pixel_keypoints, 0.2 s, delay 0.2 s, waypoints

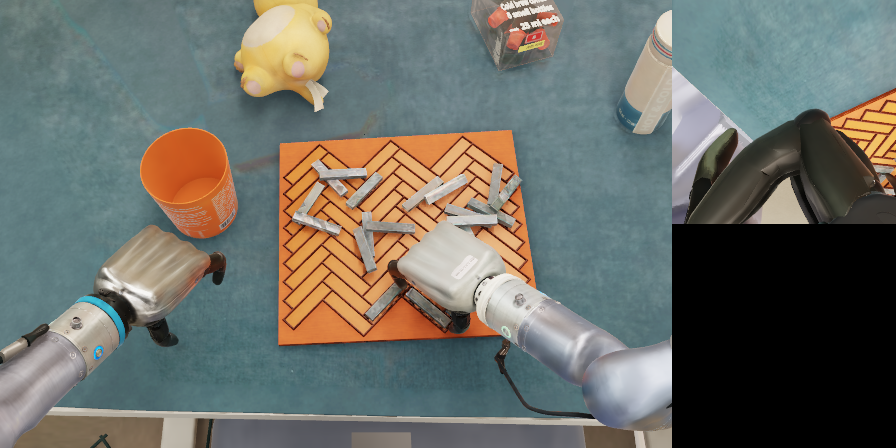R 111 96 880, -23 68 70, -73 -59 34, 69, tips -38 86 122, -51 142 131, -52 80 88, -62 79 67, -76 79 55. L -158 94 827, 34 57 75, 55 -77 33, 72, tips 23 83 127, 39 143 134, 41 76 89, 54 80 72, 68 78 57. Camera 862, -6 -44 -90

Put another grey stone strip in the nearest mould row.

R668492445661641448594561453t500500500i500500500 L320523529416540511383656510t500501499i500499500
